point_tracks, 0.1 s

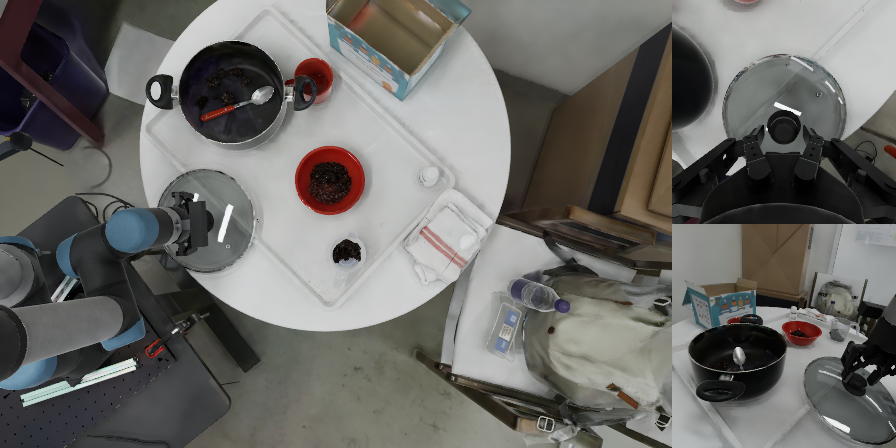R -316 -5 1183, 14 -5 99, 6 100 5, 60. Camera 1260, 0 -9 -100
0: (172.7, 224.9, 1.065)
1: (195.1, 204.2, 1.181)
2: (197.6, 239.6, 1.185)

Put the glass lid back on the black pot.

0: (174.9, 225.0, 1.076)
1: (197.0, 204.4, 1.192)
2: (199.4, 239.2, 1.196)
